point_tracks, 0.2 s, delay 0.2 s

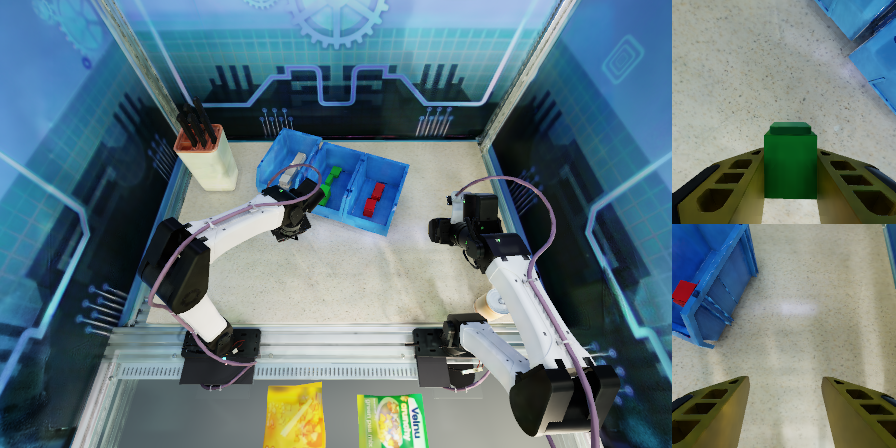R 297 9 782, 0 -16 99, 100 -1 0, 59. L -139 18 854, -19 19 96, 88 -41 25, 31. Camera 847, 0 -50 -87
0: (466.5, 236.4, 0.663)
1: (431.9, 227.7, 0.781)
2: (461.3, 227.3, 0.782)
10: (290.2, 222.1, 0.738)
11: (296.6, 226.5, 0.860)
12: (280.6, 233.7, 0.848)

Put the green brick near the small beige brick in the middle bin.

0: (466.5, 236.3, 0.663)
1: (431.8, 227.6, 0.781)
2: (461.4, 227.2, 0.782)
10: (303.2, 195.7, 0.741)
11: (310.5, 198.8, 0.861)
12: (303.8, 199.9, 0.861)
